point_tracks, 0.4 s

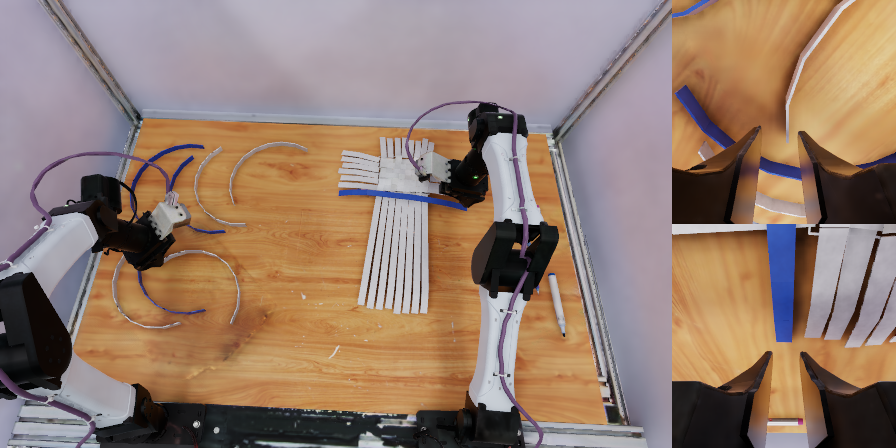R 305 -60 920, -15 43 89, 13 -89 44, 21. L -401 71 871, 27 21 94, 59 74 -33, 29. Camera 855, 0 -41 -91
0: (490.1, 171.3, 0.812)
1: (464.9, 206.5, 0.910)
2: (464.6, 191.5, 0.929)
10: (114.4, 247.7, 0.758)
11: (162.5, 264.1, 0.863)
12: (152.9, 247.3, 0.879)

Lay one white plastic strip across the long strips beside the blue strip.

0: (490.9, 170.5, 0.809)
1: (465.5, 206.0, 0.906)
2: (465.2, 191.2, 0.925)
10: (119.3, 250.4, 0.765)
11: (166.2, 266.8, 0.869)
12: (156.4, 250.0, 0.886)
